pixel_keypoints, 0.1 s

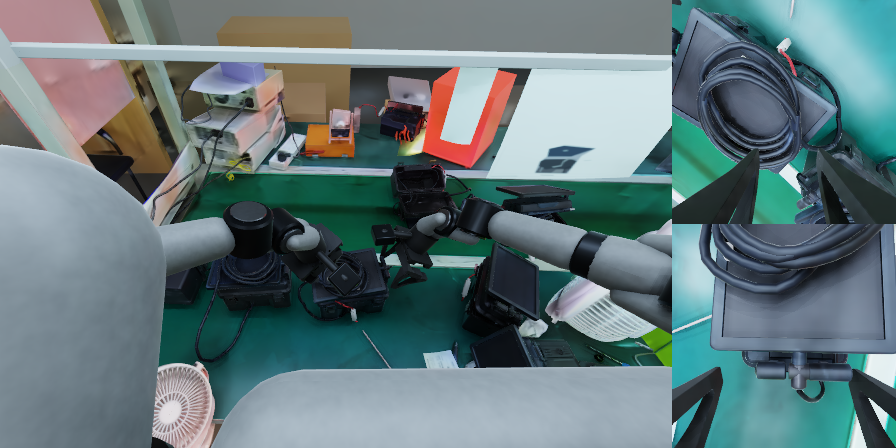R 127 106 705, -49 68 55, -16 -69 71, 87. L -28 96 620, 19 56 81, -71 64 -28, 39. Base. Camera 713, 1 -70 -72

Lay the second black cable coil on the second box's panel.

R595506472568590469553531479 L465518436470583445495549449 B500500500
